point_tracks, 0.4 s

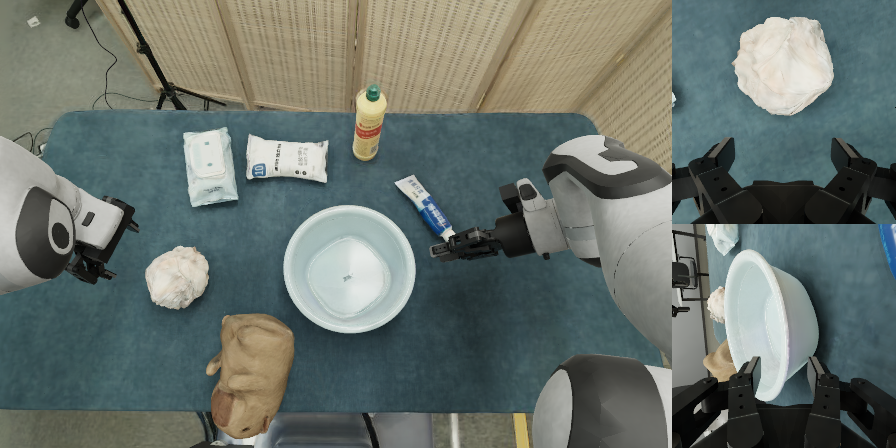R 207 56 755, -83 28 49, 56 26 79, 43. L -399 51 734, 3 39 92, -28 89 -36, 85. Camera 852, 1 -37 -93
0: (509.0, 236.6, 0.697)
1: (438.2, 249.7, 0.731)
2: (449.3, 256.2, 0.780)
10: (81.8, 226.7, 0.623)
11: (108.2, 277.7, 0.715)
12: (135.2, 226.2, 0.753)

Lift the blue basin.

0: (488.8, 240.0, 0.716)
1: (420.8, 252.6, 0.750)
2: (432.6, 258.7, 0.800)
10: (96.2, 235.1, 0.664)
11: (119.3, 282.4, 0.755)
12: (144.5, 233.4, 0.794)
